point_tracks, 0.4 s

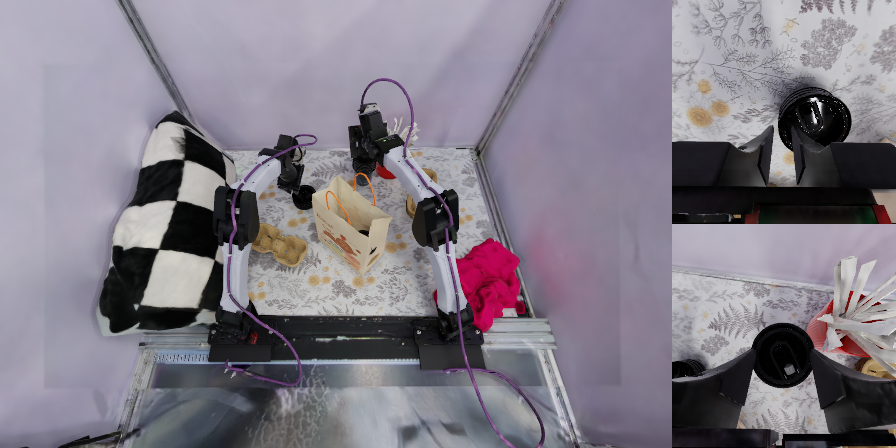R 103 -266 1053, -9 -40 91, 99 -13 4, 68. L -157 -126 1121, 12 12 98, 97 19 -15, 23. Camera 957, -2 -51 -86
0: (372.4, 154.3, 0.944)
1: (353.1, 149.4, 1.051)
2: (377.9, 146.4, 1.055)
10: (284.4, 181.7, 1.003)
11: (299.4, 191.2, 1.118)
12: (288.3, 189.2, 1.124)

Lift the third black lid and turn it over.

0: (372.2, 152.0, 0.939)
1: (358.2, 145.2, 1.045)
2: (371.7, 143.7, 1.048)
10: (284.4, 181.7, 1.001)
11: (296.4, 190.3, 1.117)
12: (291.3, 189.4, 1.120)
